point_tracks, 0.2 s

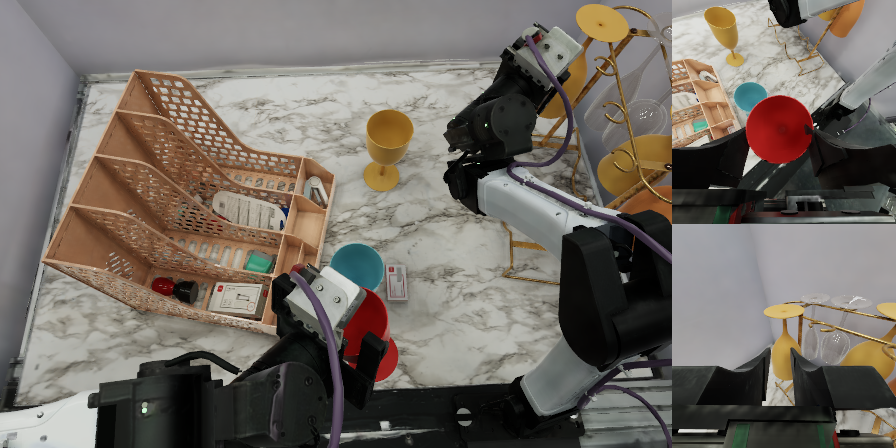R 320 -235 634, 75 -66 6, 65 72 -24, 29. L 21 124 519, 62 -43 65, 77 45 -44, 82. Camera 797, -1 -40 -92
0: (493.3, 117.0, 0.628)
1: (540.1, 54.2, 0.640)
2: (565.8, 75.4, 0.629)
10: (283.2, 395.2, 0.441)
11: (388.1, 351.1, 0.497)
12: (321.2, 304.0, 0.542)

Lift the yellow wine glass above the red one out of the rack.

0: (504.5, 105.4, 0.634)
1: (554.5, 43.6, 0.642)
2: (579.9, 64.7, 0.629)
10: (320.2, 393.9, 0.456)
11: (404.5, 348.3, 0.523)
12: (366.8, 315.3, 0.546)
